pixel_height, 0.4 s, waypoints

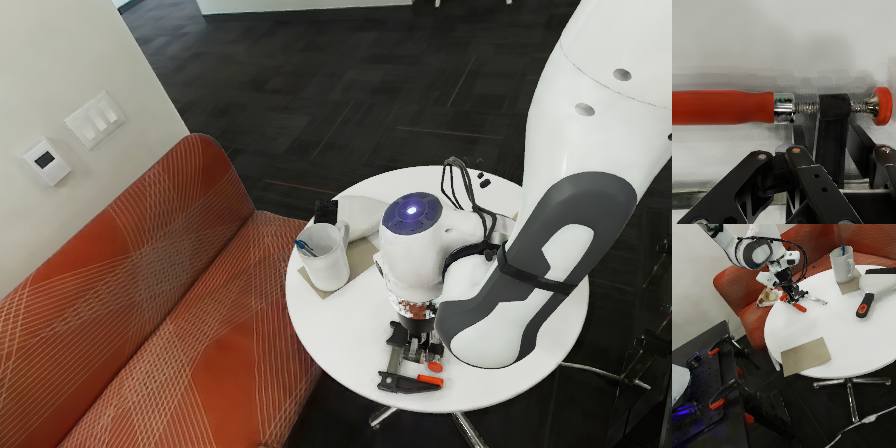R 17 686 323, 0 100 0, -37 0 -93, 37. Camera 699, -15 72 68, 98 20 0

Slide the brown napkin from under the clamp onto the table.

R427331060500500500499
